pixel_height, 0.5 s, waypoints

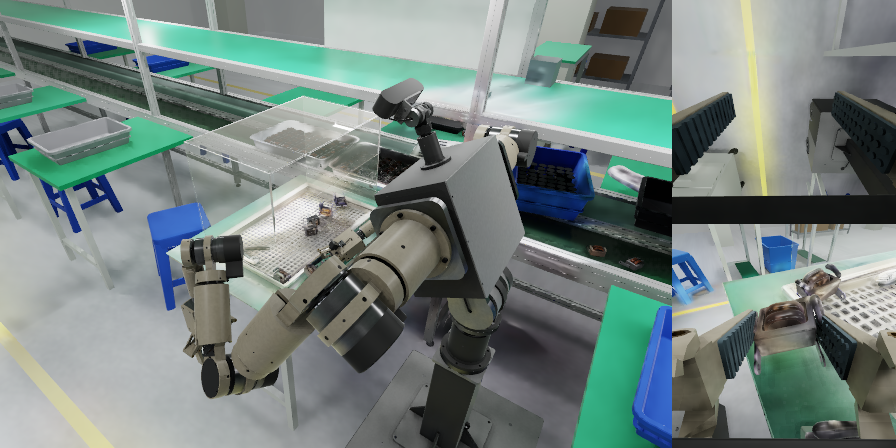R -71 875 1010, -79 44 -42, -47 0 88, 46. L -300 832 652, 2 100 -2, 58 1 82, 75. Camera 923, 0 56 83, 100 0 0

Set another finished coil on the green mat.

R315272040500500500454
